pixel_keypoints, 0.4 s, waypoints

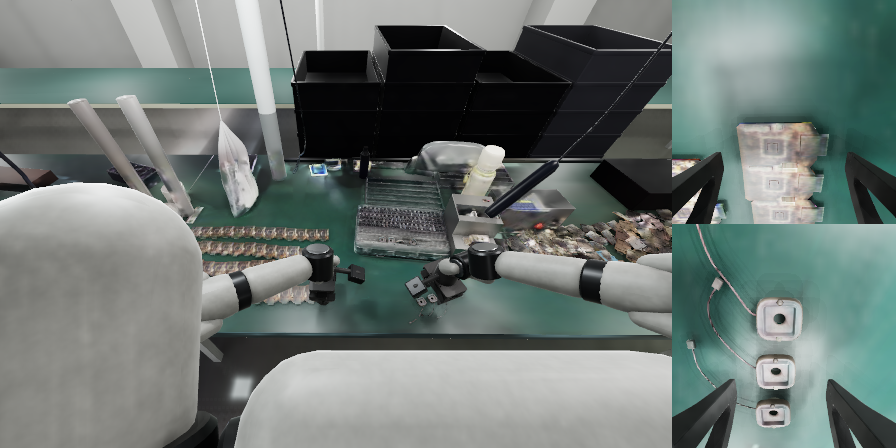R 284 199 728, 0 68 73, -35 -69 64, 54. L -33 191 732, 0 69 72, -4 72 -69, 76. Base. Camera 694, 0 -69 -72

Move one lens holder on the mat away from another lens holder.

R609578511601622520591601497 L487565504487626499490577507 B500500500
